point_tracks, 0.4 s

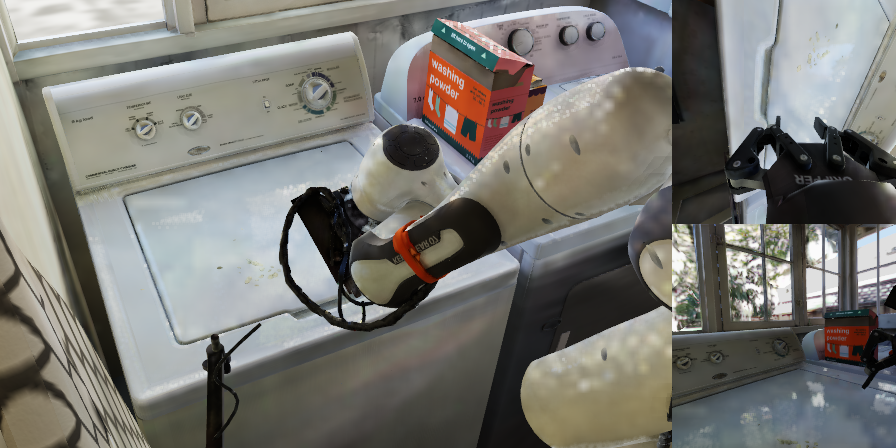R 19 40 1069, -21 38 90, -46 -85 25, 63. Camera 774, 0 -79 -62
0: (365.4, 220.0, 0.961)
1: (359.3, 270.2, 1.059)
2: (335.7, 226.6, 1.080)

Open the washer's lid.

0: (334.9, 243.5, 0.956)
1: (330.3, 290.0, 1.055)
2: (311.6, 244.3, 1.077)
